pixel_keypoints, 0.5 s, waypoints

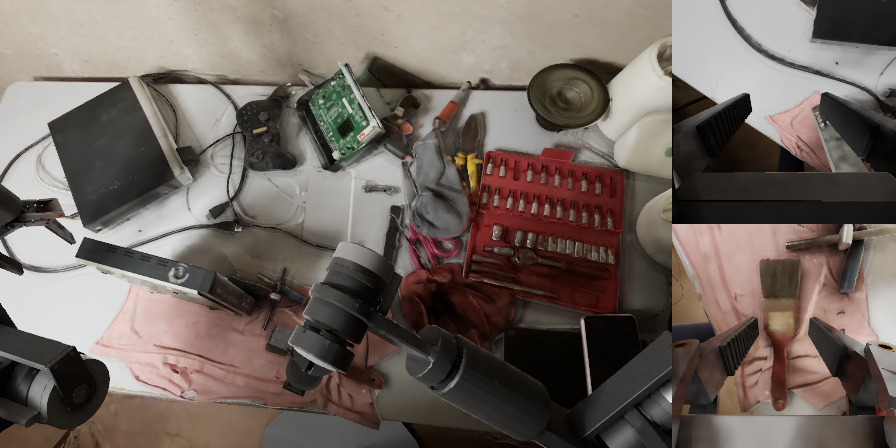R -44 200 688, -9 28 96, 37 -88 29, 57. L -443 46 661, 8 46 88, 81 -55 21, 74. Camera 734, -9 -34 -93

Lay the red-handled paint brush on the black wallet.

R476688513467706518477671503 L152490500242520500183571500
